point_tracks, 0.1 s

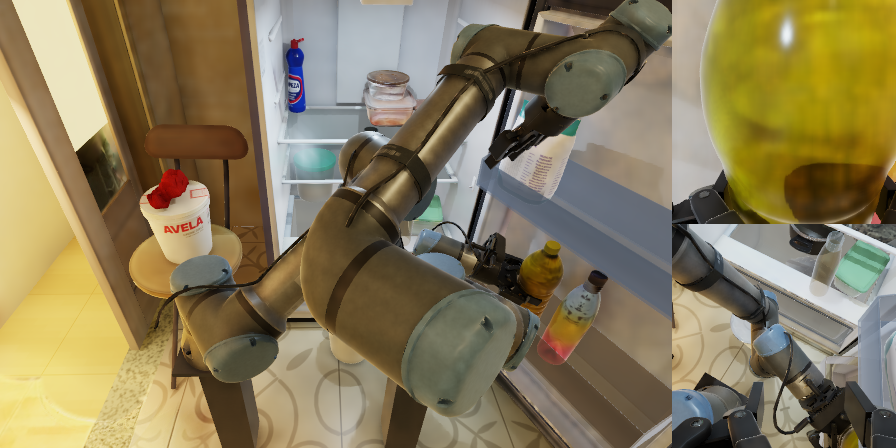R 325 -128 778, -25 44 86, 86 -32 41, 56. L 506 164 990, 92 38 -9, -33 62 -71, 81. Camera 878, 2 -80 -60
0: (544.4, 118.0, 0.675)
1: (487.9, 163.8, 0.763)
2: (514.4, 154.1, 0.794)
10: (492.7, 271.1, 1.001)
11: (539.6, 305.3, 0.954)
12: (538.0, 275.3, 1.025)

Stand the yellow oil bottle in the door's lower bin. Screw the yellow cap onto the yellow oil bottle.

0: (544.2, 118.4, 0.673)
1: (488.0, 164.1, 0.762)
2: (514.5, 154.0, 0.793)
10: (493.8, 272.1, 1.001)
11: (540.1, 300.4, 0.969)
12: (539.1, 282.5, 1.013)
